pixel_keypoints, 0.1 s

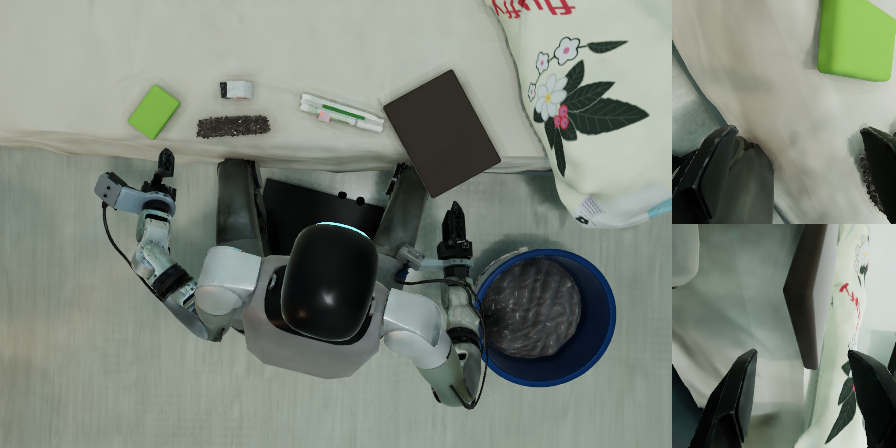R 220 -23 1422, -2 -96 27, 5 -27 -96, 57. L -333 -107 1422, -9 -74 67, 43 -63 -65, 78. Camera 1895, -1 3 -100

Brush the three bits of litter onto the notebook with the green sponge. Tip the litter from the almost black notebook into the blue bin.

R623570492615483489621469492 L304464488302373496302437494
